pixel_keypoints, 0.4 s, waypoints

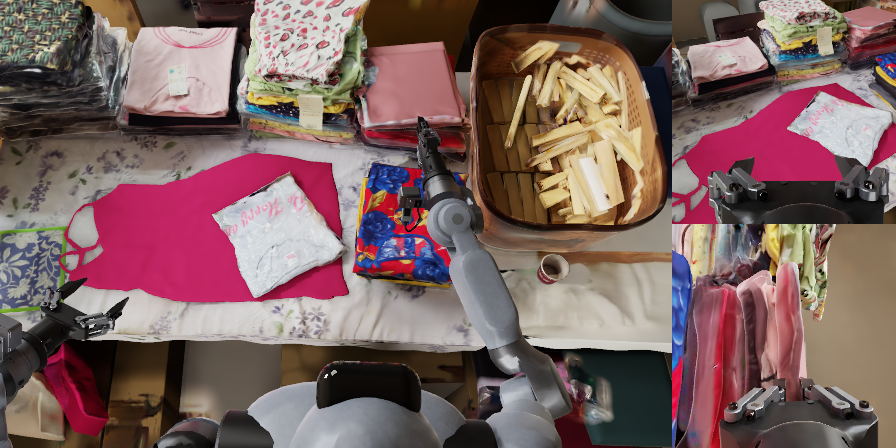R 189 -236 1255, -13 -81 57, -2 -57 -82, 15. L -421 120 1013, 32 -42 85, 91 37 -17, 90. Camera 1248, 1 -42 -91

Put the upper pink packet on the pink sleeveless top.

R594407489584346477586337485
